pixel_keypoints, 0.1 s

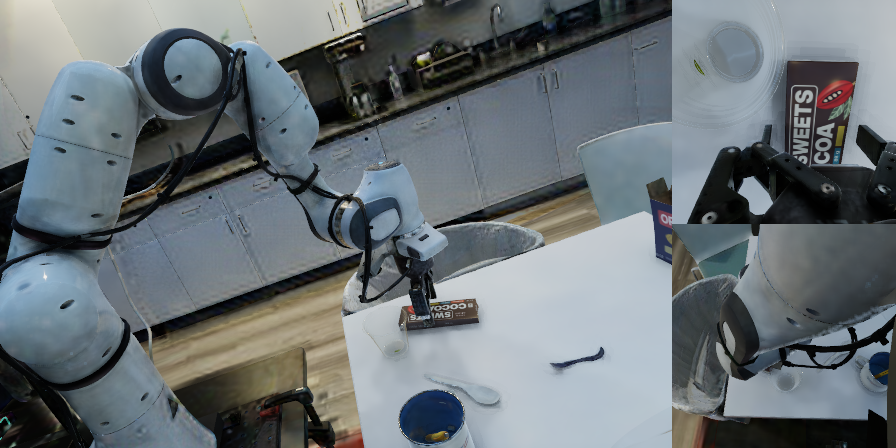R 203 188 966, 33 87 38, 24 -46 86, 88. Camera 615, -33 -86 -38

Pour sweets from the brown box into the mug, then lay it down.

R580564503594657503596610503
